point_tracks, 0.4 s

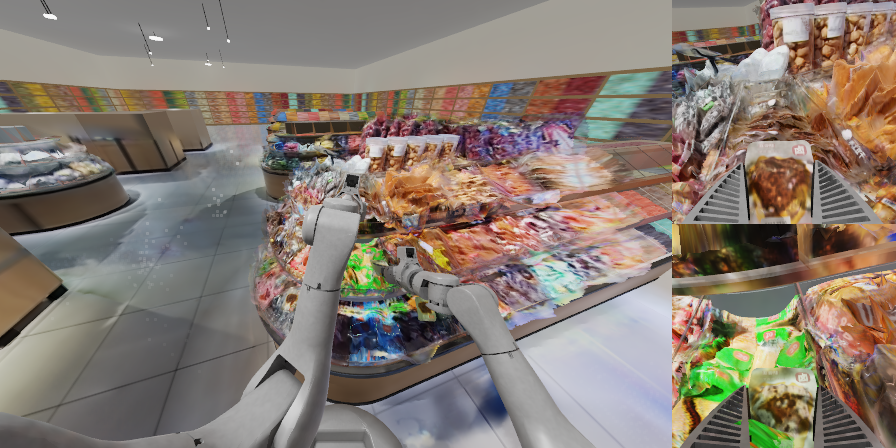R 193 174 782, -19 4 98, 98 6 19, 65. L 63 -77 684, 18 -21 96, 97 20 -14, 64. Base. Camera 1551, 1 -84 -55
0: (397.0, 271.9, 0.664)
1: (372.7, 265.6, 0.774)
2: (391.8, 266.1, 0.790)
10: (349.9, 206.7, 0.569)
11: (364.8, 204.9, 0.678)
12: (342.0, 200.7, 0.690)
base: (0.000, 0.000, 0.000)

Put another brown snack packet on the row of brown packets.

0: (397.0, 271.9, 0.664)
1: (372.9, 265.6, 0.774)
2: (391.6, 266.1, 0.790)
10: (351.9, 194.5, 0.582)
11: (366.5, 193.5, 0.690)
12: (344.4, 189.9, 0.702)
